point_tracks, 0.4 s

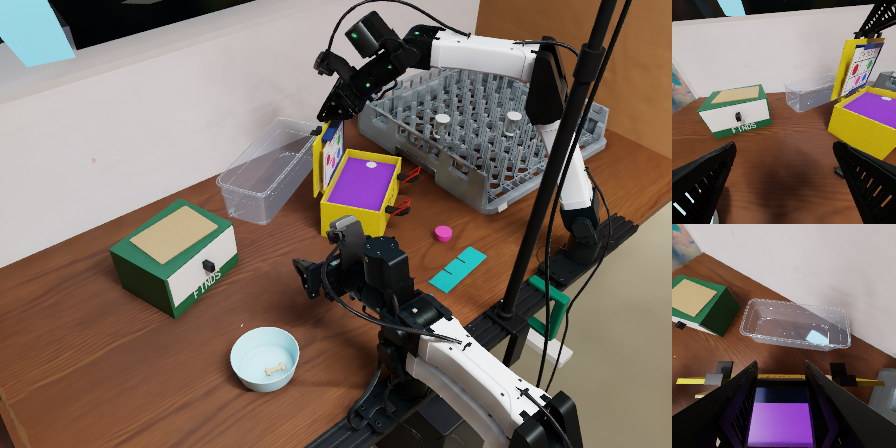R -19 -239 1220, -70 39 60, 27 -63 73, 45. L -27 52 1040, -62 -38 69, 78 -37 50, 96. Camera 881, 0 -75 -66
0: (368.7, 80.3, 1.149)
1: (322.3, 118.4, 1.197)
2: (331.0, 103.4, 1.244)
10: (364.7, 282.9, 0.957)
11: (346.2, 240.4, 1.069)
12: (294.5, 265.8, 1.010)

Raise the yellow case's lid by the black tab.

0: (366.8, 81.3, 1.149)
1: (320.9, 118.6, 1.200)
2: (329.7, 104.1, 1.245)
10: (364.7, 282.8, 0.957)
11: (346.2, 240.4, 1.069)
12: (294.5, 265.7, 1.010)
